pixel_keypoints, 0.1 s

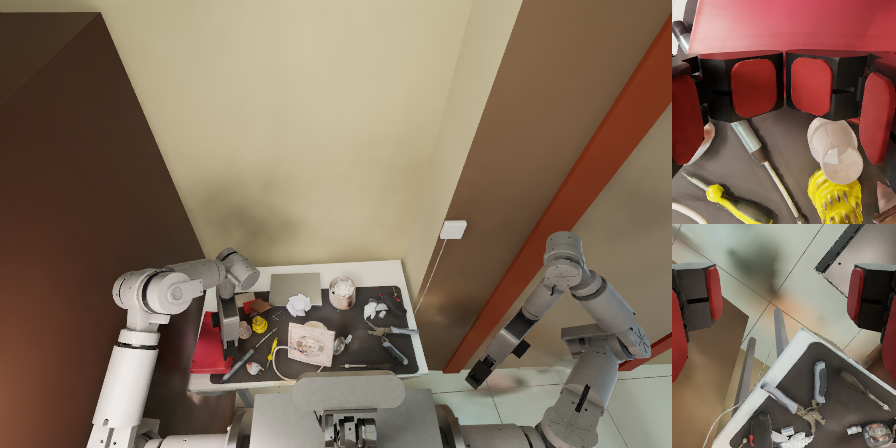R 436 415 1046, -6 71 70, -76 42 -49, 106. L -378 421 1249, -20 73 65, -30 -68 67, 1. Camera 1259, 1 -66 -75

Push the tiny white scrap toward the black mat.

R665684500660693500636733500 L394654500393681496394685501
